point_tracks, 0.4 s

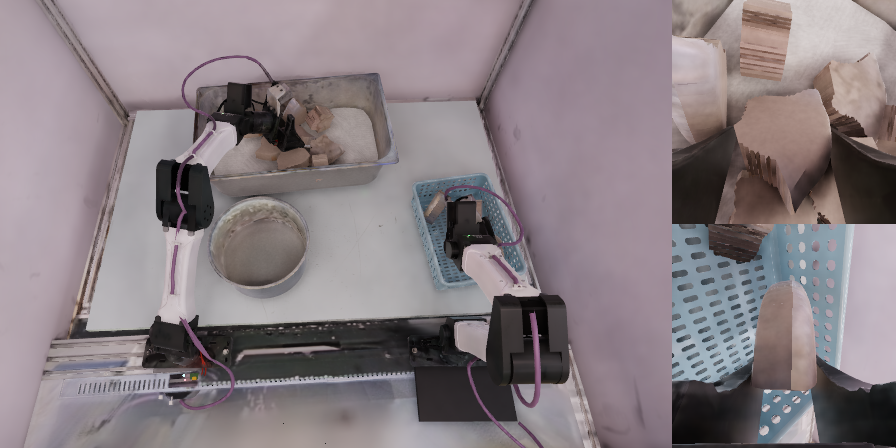R 380 73 972, 61 -5 79, 74 -33 -59, 37. L -121 -254 1120, 78 -14 60, 54 63 -56, 83. Camera 966, 1 -46 -89
0: (473.8, 259.2, 0.877)
1: (478.9, 256.7, 0.989)
2: (501.2, 250.1, 0.956)
10: (255.0, 134.7, 1.047)
11: (302.4, 143.8, 1.091)
12: (284.8, 125.6, 1.149)

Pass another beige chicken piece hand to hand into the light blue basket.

0: (471.0, 261.3, 0.888)
1: (479.3, 258.4, 0.996)
2: (497.3, 253.2, 0.968)
10: (255.6, 136.3, 1.051)
11: (302.8, 145.9, 1.095)
12: (285.3, 127.9, 1.154)
